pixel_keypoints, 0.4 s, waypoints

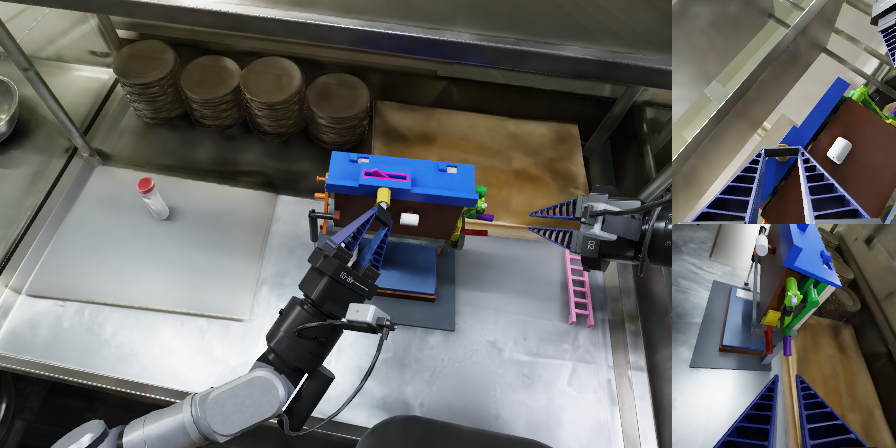R 311 -3 733, -74 -9 66, 17 -98 6, 19. L 63 -6 660, 59 -81 0, 64 46 62, 33. Camera 851, 0 -51 -86

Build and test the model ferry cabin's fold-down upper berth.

R783507500694513500698481500 L507605522550499487538491525
